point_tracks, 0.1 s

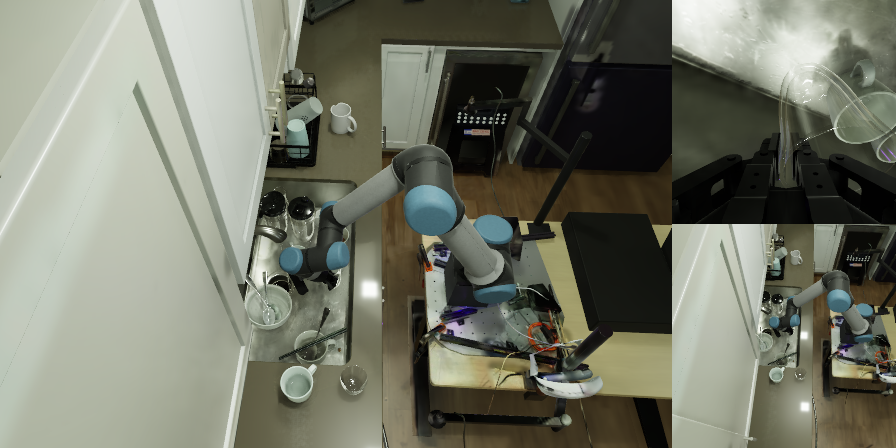R -11 179 1659, 42 26 87, -47 -76 46, 9. Camera 1425, 0 -58 -82
0: (316.8, 270.4, 1.555)
1: (334.8, 280.1, 1.653)
2: (330.9, 273.3, 1.666)

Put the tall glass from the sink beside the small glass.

0: (316.8, 265.5, 1.522)
1: (332.3, 272.6, 1.627)
2: (328.7, 268.3, 1.635)
